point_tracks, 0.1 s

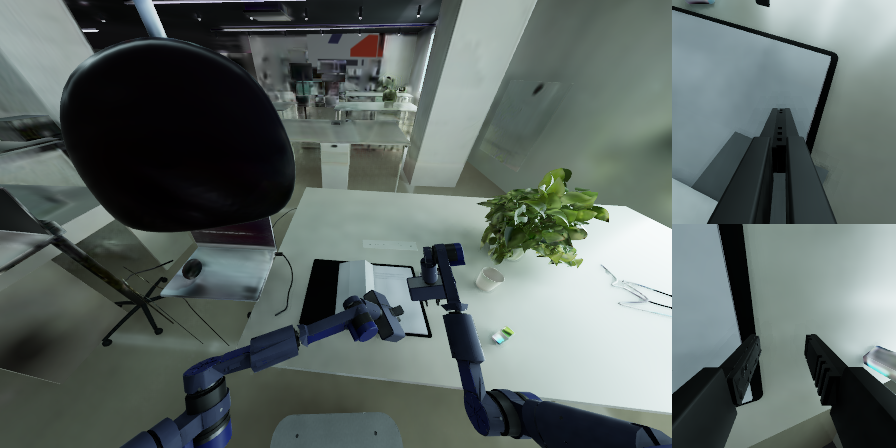R 374 306 732, 34 75 57, 94 -21 -28, 32. L 225 353 692, 64 46 61, 28 61 -75, 0. Base. Camera 754, 0 -78 -63
0: (430.4, 285.2, 0.663)
1: (424.9, 303.2, 0.739)
2: (439.3, 301.9, 0.725)
10: (381.3, 314.2, 0.618)
11: (398.6, 322.5, 0.685)
12: (395.8, 317.1, 0.700)
base: (0.000, 0.000, 0.000)

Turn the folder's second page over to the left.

0: (430.3, 286.0, 0.665)
1: (424.9, 304.0, 0.740)
2: (439.1, 302.7, 0.726)
10: (381.6, 314.3, 0.618)
11: (399.0, 322.5, 0.684)
12: (396.1, 317.1, 0.699)
base: (0.000, 0.000, 0.001)
